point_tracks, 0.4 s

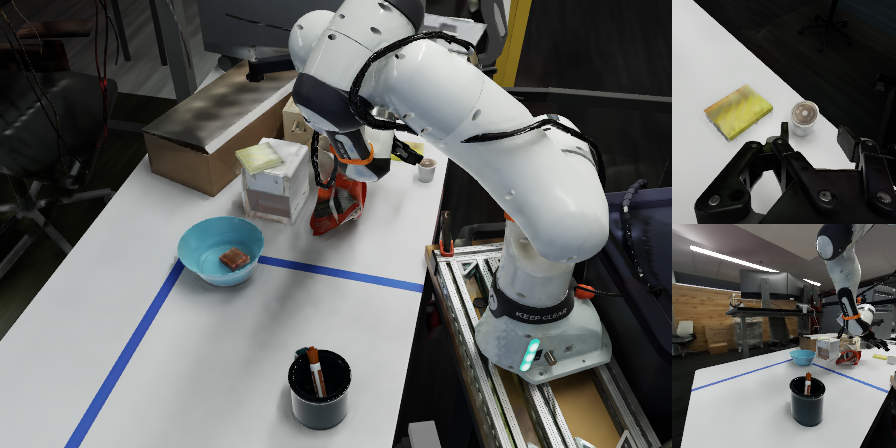R 174 -166 1526, 63 19 75, 57 54 -62, 56. Camera 987, 0 -75 -66
0: (380.6, 138.3, 1.435)
1: (400.3, 145.2, 1.549)
2: (421.4, 160.8, 1.502)

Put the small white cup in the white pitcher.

0: (383.5, 139.0, 1.443)
1: (403.3, 146.2, 1.556)
2: (424.0, 162.1, 1.508)
